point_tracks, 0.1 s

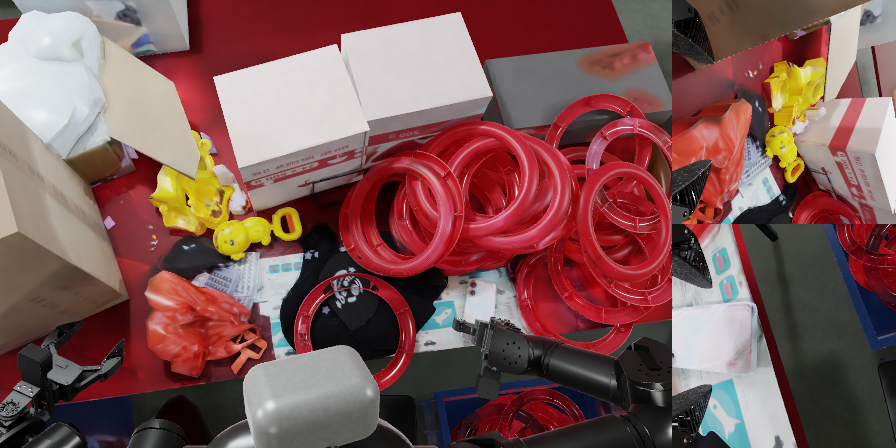R 364 258 1353, 7 4 100, -98 -20 8, 92. L -485 221 1126, 30 -51 81, 92 37 -10, 92. Camera 1384, 0 -35 -94
0: (489.8, 333.9, 1.234)
1: (502.0, 330.6, 1.349)
2: (457.6, 321.2, 1.358)
10: (65.8, 370.4, 1.029)
11: (129.5, 339.3, 1.120)
12: (82.6, 318.4, 1.131)

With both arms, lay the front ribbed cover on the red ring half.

0: (491.7, 332.4, 1.219)
1: (503.7, 329.1, 1.335)
2: (459.1, 319.5, 1.343)
